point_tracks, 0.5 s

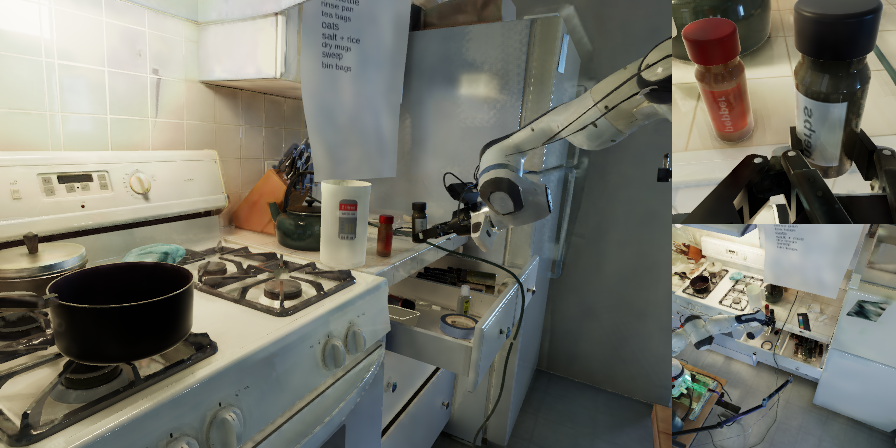R 236 33 1185, -74 27 62, 61 -11 78, 40. Camera 317, 5 -98 -20
0: (459.7, 224.5, 1.111)
1: (415.2, 237.3, 1.162)
2: (425.2, 234.4, 1.209)

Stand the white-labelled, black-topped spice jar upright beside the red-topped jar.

0: (436.3, 231.4, 1.155)
1: (396.4, 237.2, 1.221)
2: (400.3, 236.1, 1.239)
